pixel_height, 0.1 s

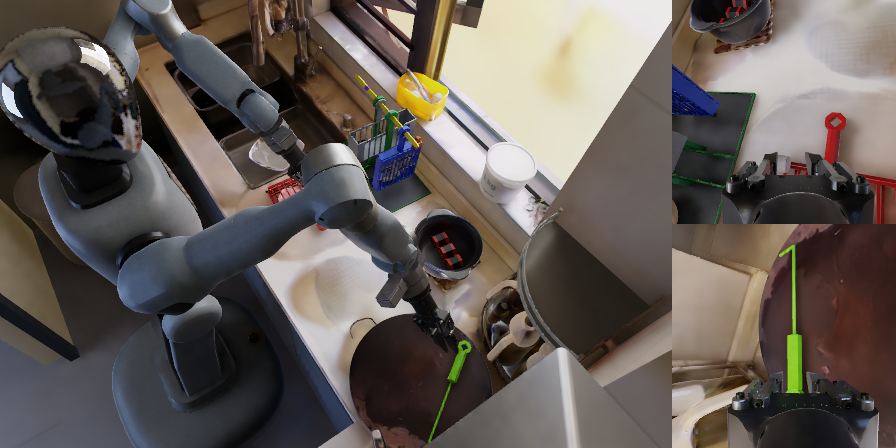R 269 1118 362, 51 69 -51, -61 71 35, 28. L -40 1123 826, 52 83 -22, -72 28 -63, 33. Camera 1413, 0 84 54, 100 0 0

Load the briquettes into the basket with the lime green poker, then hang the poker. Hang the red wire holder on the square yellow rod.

R451349295500500500501 L317198294522493494501
